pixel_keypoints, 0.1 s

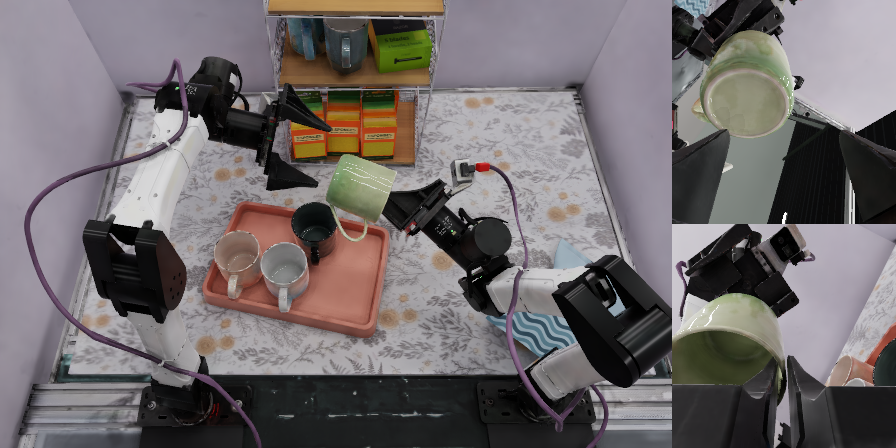R 68 -47 853, -73 -68 8, 4 8 100, 5. L -30 -107 793, 97 19 16, 24 -82 -51, 90. Camera 975, -3 -50 -86

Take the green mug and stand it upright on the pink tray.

R595531493541455499540458492 L383371507469346519453439517
